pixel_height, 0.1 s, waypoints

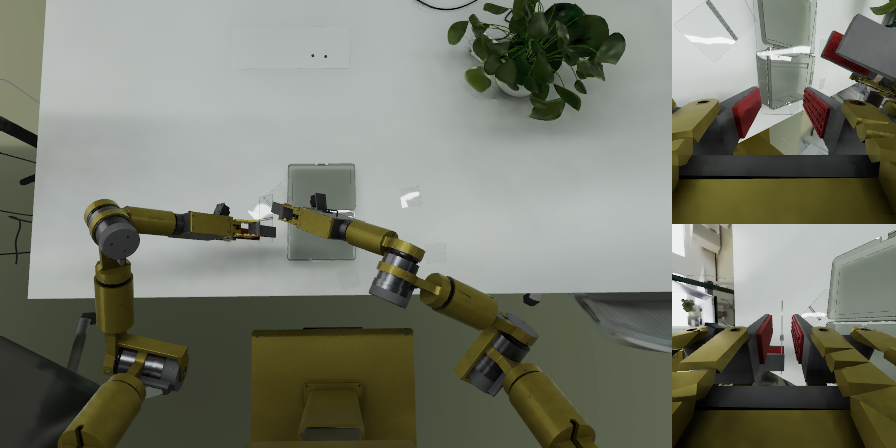R -113 1193 202, -67 67 31, 71 70 2, 21. L -161 1229 155, 71 70 0, 70 -71 2, 47. Camera 1356, 0 99 14, 100 0 0

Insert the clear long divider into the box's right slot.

R279209159499499501499 L262233127501500500496
